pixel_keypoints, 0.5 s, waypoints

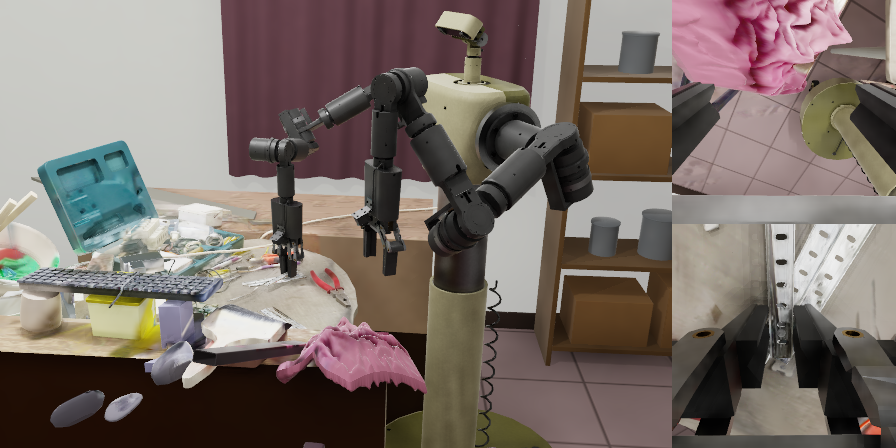R -132 128 2061, 0 94 35, -76 -23 61, 15. L 83 81 1425, -2 94 34, -35 -33 88, 78. Camera 857, 0 -94 -34

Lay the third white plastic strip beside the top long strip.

R451500496455563498448559495 L545474500533549500553577500
